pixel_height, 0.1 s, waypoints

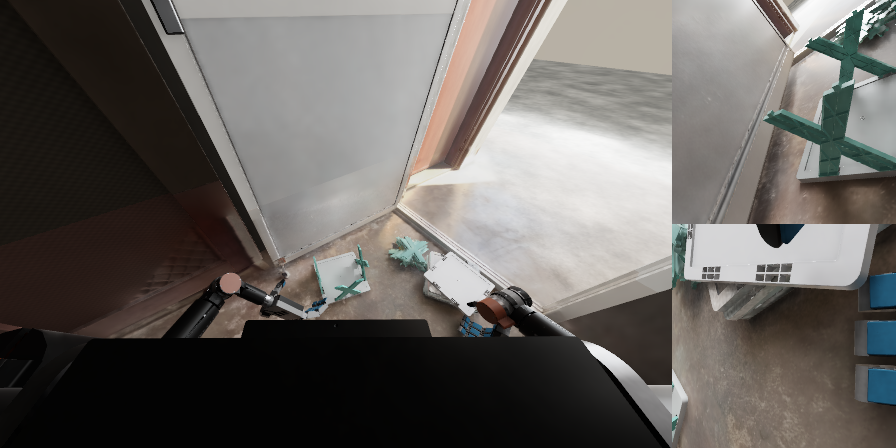R 582 886 261, -62 42 66, 15 -76 63, 50, tips -99 -59 140, -109 -126 141, -80 -139 137, -55 -157 134. L -180 791 332, 18 14 97, 94 27 -22, 144, tips -104 36 147, -156 204 127, -127 222 126, -94 234 127. Base. Camera 957, 0 75 66, 100 1 0

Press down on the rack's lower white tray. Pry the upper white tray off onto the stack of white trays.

R470315078500499500515t500502501i496494502m496494502r496493502 L295287166500500500501t499500500i500500500m500500500r500501500 B500500500
